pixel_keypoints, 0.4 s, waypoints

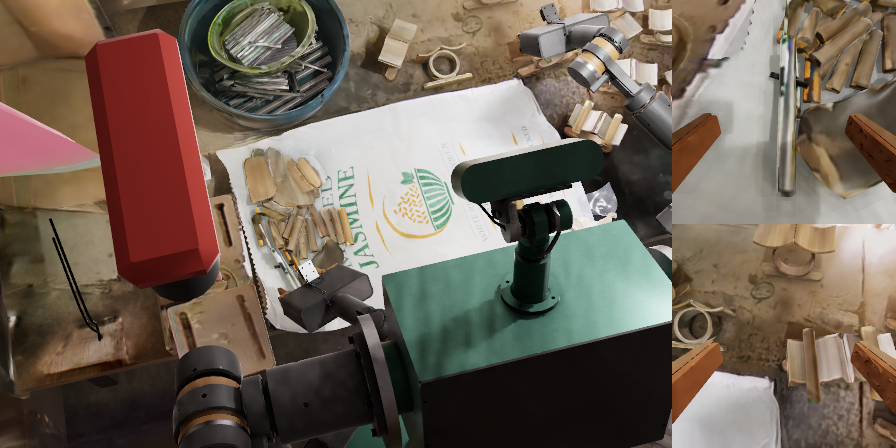R 406 -384 1598, -22 -27 94, 94 -32 13, 72. L -68 111 1512, -49 -18 85, 81 -46 37, 72. Camera 1524, 0 -35 -94

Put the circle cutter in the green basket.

R730220500681224500721207500 L495613505483569503442599500
